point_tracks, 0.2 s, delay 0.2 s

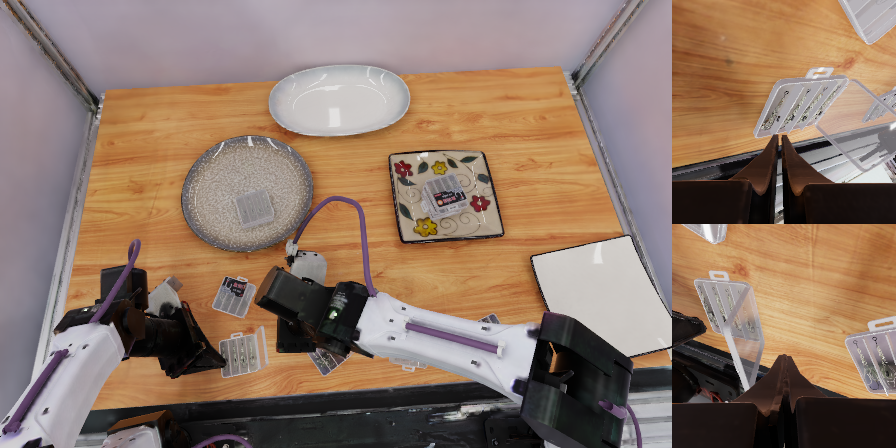R -88 200 718, -43 23 87, 90 10 42, 0. L -203 232 732, 44 28 85, 75 -63 -19, 0. Camera 795, 0 -40 -91
0: (310.5, 343.1, 0.614)
1: (278.1, 342.3, 0.714)
2: (289.4, 342.1, 0.723)
10: (162.8, 358.2, 0.629)
11: (222.1, 355.5, 0.730)
12: (213.9, 362.1, 0.734)

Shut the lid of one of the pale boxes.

0: (310.3, 345.4, 0.618)
1: (279.0, 344.0, 0.720)
2: (290.2, 344.0, 0.728)
10: (162.8, 358.2, 0.630)
11: (221.9, 355.5, 0.730)
12: (213.8, 362.2, 0.734)
